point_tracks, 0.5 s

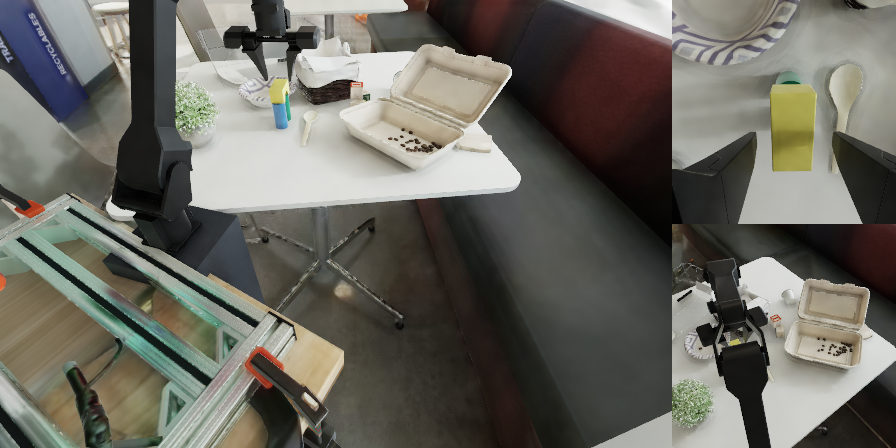R -126 -321 709, 2 71 70, 99 6 -9, 48. Camera 376, -2 -71 -70
0: (268.5, 10.5, 0.624)
1: (262.3, 75.2, 0.712)
2: (293.4, 75.7, 0.706)

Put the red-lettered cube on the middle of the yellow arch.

0: (325.0, 8.7, 0.630)
1: (311.1, 65.4, 0.735)
2: (341.7, 66.8, 0.733)
